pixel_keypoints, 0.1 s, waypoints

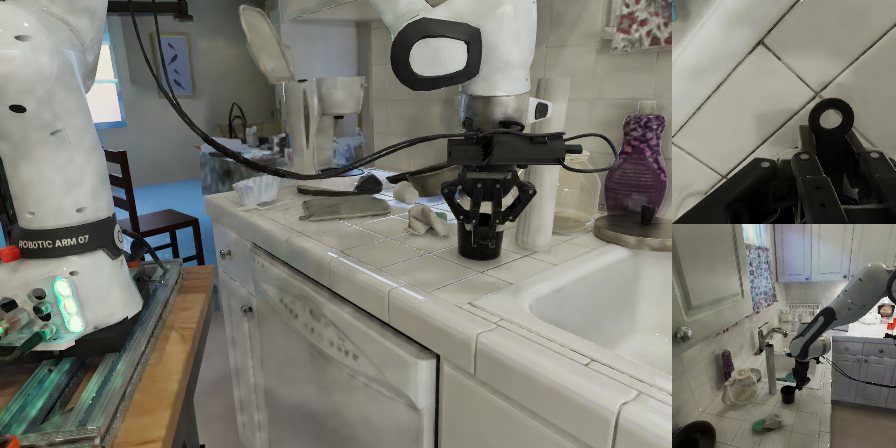R 224 21 701, 7 91 41, -98 -2 21, 21. Camera 282, -4 -96 -28

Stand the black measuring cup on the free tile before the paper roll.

R652408501653522504639521498
